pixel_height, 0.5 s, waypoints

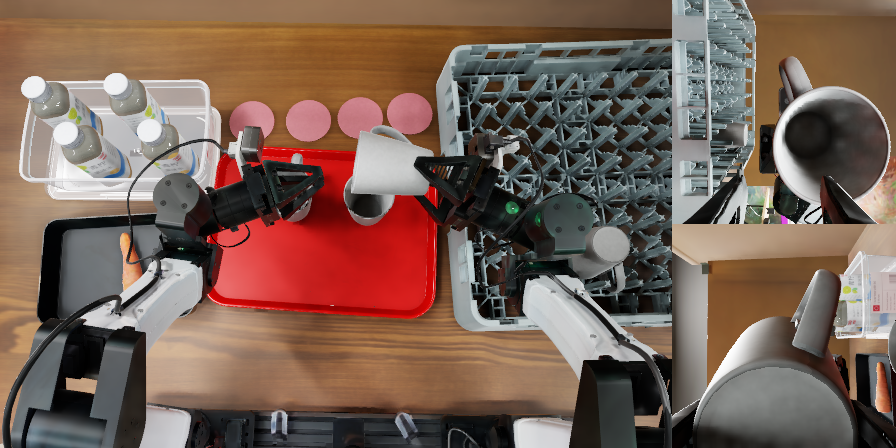R 99 629 220, -90 -5 43, -7 100 -2, 67. L -44 658 225, 94 1 33, 0 -100 3, 37. Camera 880, -2 97 23, 100 2 0

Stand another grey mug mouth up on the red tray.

R418175251499500501460 L324166222501499503501
